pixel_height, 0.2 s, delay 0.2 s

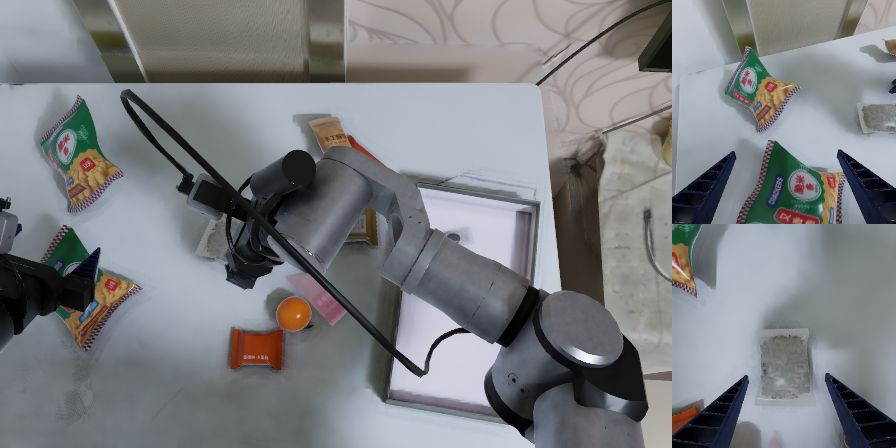R -125 980 326, -47 86 19, 37 0 93, 79. L -341 907 297, 23 60 77, 96 0 -29, 103. Camera 1027, 0 94 33, 100 0 0

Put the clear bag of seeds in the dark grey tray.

R233241016499500499501
